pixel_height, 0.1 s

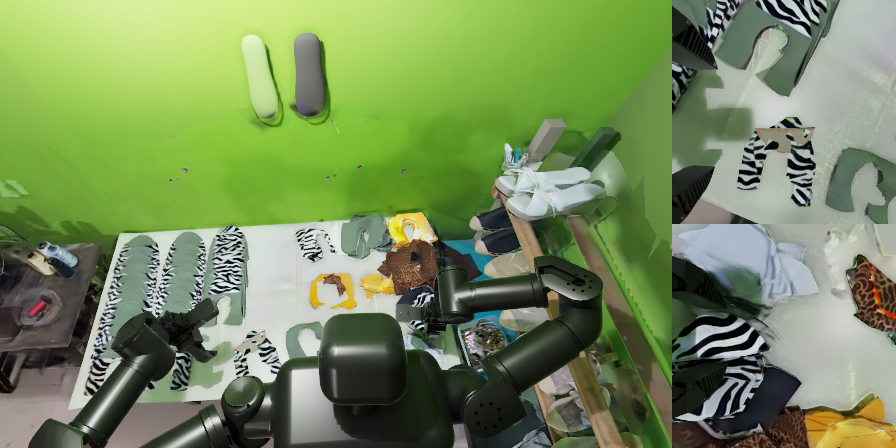R 287 1182 367, 1 99 16, 7 -16 99, 58. L -388 1121 298, 23 97 13, 52 0 -85, 94. Camera 1233, -1 84 54, 100 1 0

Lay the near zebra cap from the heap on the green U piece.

R426323047499500500495 L210340112500500500500
